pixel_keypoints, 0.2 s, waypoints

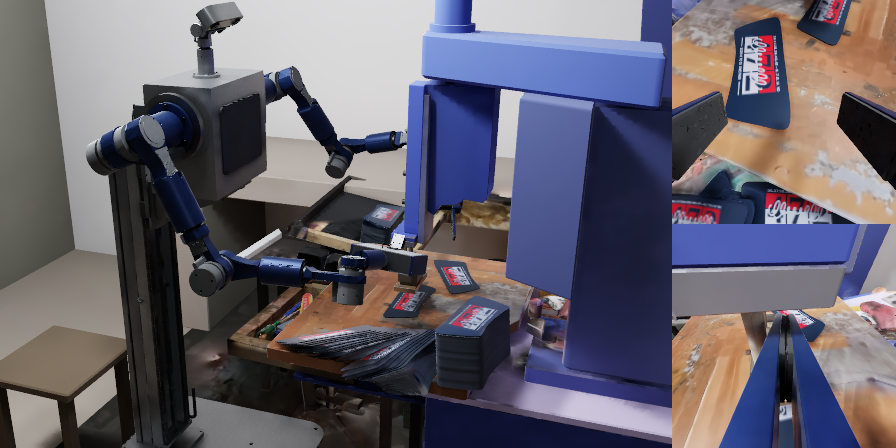R 179 79 1853, 47 1 88, 87 17 -47, 0. L 281 30 2165, 1 90 -43, -100 1 0, 86. Camera 846, 0 -94 -34

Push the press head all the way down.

R554557502571553502578555502 L596461500578519500619518500
